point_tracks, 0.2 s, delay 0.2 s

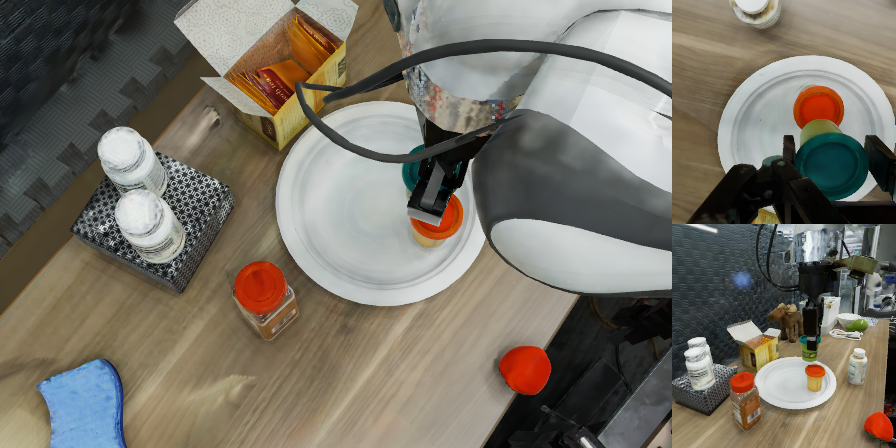R 91 -40 651, 1 33 94, -38 87 -30, 50. Camera 736, 0 -32 -95
0: (462.2, 110.6, 0.538)
1: (455.7, 142.7, 0.662)
2: (428.0, 212.8, 0.640)

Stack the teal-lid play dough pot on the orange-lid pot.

0: (481.7, 130.0, 0.548)
1: (462.4, 176.2, 0.666)
2: (451.5, 206.3, 0.656)
